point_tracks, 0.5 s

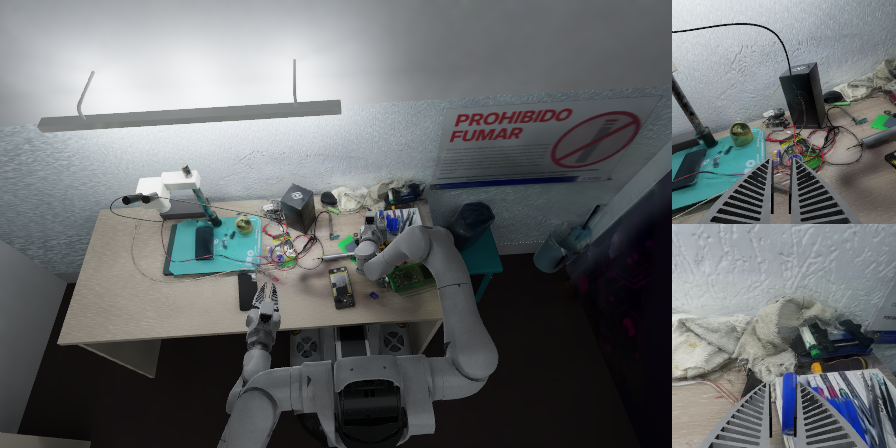R 171 -28 1561, 22 -43 87, 97 1 -24, 24. L -222 208 1274, -3 -59 81, 97 19 18, 17. Camera 1367, -2 -53 -85
0: (374.1, 230.3, 1.457)
1: (372.7, 217.0, 1.567)
2: (383.6, 217.1, 1.556)
10: (264.5, 315.1, 1.177)
11: (274.5, 287.8, 1.277)
12: (263.3, 285.9, 1.270)

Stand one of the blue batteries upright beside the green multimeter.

0: (376.2, 231.7, 1.459)
1: (374.8, 218.5, 1.569)
2: (385.5, 218.6, 1.559)
10: (264.4, 315.1, 1.177)
11: (274.6, 287.8, 1.277)
12: (263.1, 285.9, 1.270)
